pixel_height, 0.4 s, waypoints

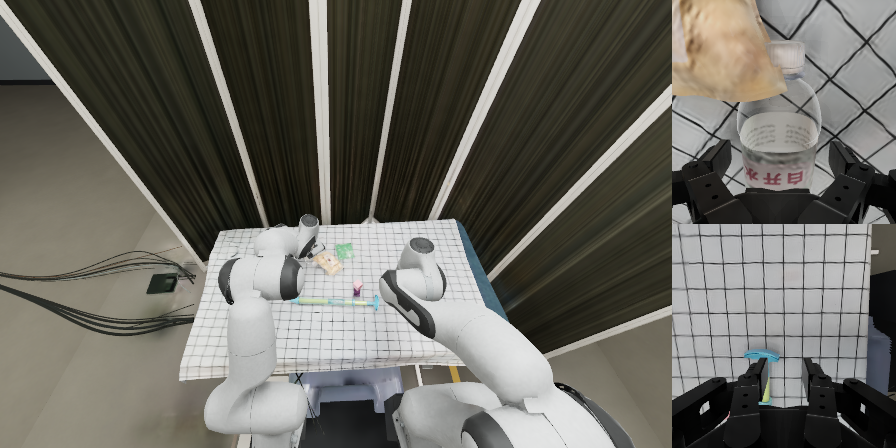R 245 921 416, -1 100 0, -2 0 -100, 31. L -148 1106 724, -13 98 16, -79 0 -62, 82. Camera 1141, 0 77 64, 100 0 0

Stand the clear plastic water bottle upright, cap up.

R399294221500499499501 L307254025500499499500
